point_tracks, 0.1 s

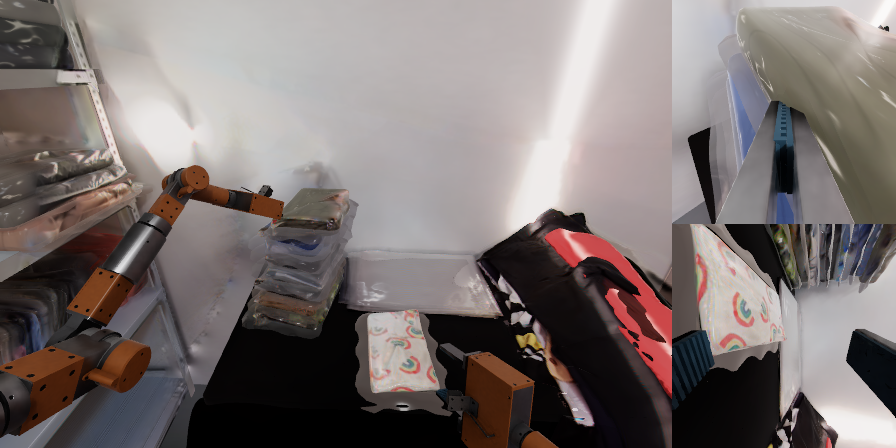R 215 289 622, -35 -14 93, 2 -99 -14, 88. L -141 -32 854, 60 15 78, 77 16 -62, 0. Base. Camera 632, 0 -90 -43
0: (497.2, 415.2, 0.510)
1: (445.0, 398.0, 0.629)
2: (448.9, 346.6, 0.614)
10: (245.9, 202.8, 0.760)
11: (285.5, 212.5, 0.847)
12: (280.5, 211.5, 0.860)
base: (0.000, 0.000, 0.000)

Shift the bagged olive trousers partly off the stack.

0: (497.1, 415.1, 0.510)
1: (444.9, 398.1, 0.629)
2: (448.7, 346.6, 0.614)
10: (245.7, 205.1, 0.762)
11: (285.5, 214.0, 0.849)
12: (280.6, 213.0, 0.862)
